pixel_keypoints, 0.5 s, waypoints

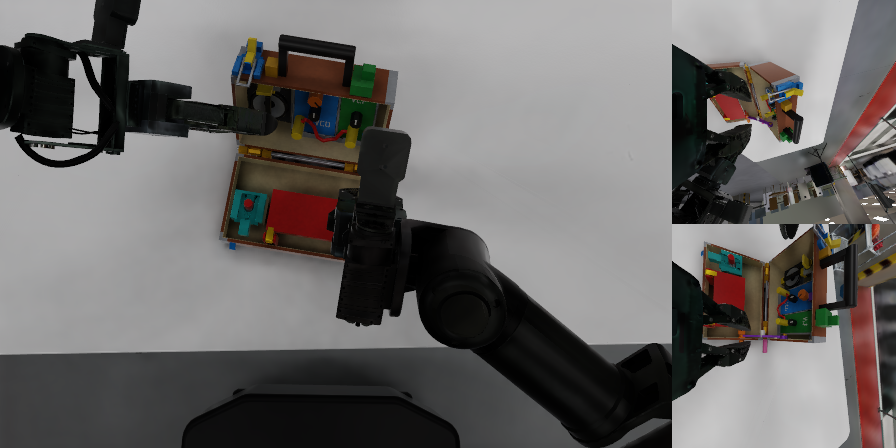R 46 -37 785, 7 -33 94, 99 16 -2, 22. L -93 -120 715, 72 1 70, 69 14 -71, 47. Camera 843, 2 -17 -98

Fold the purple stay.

R533502501517454501551462501 L343327489447313484420339482
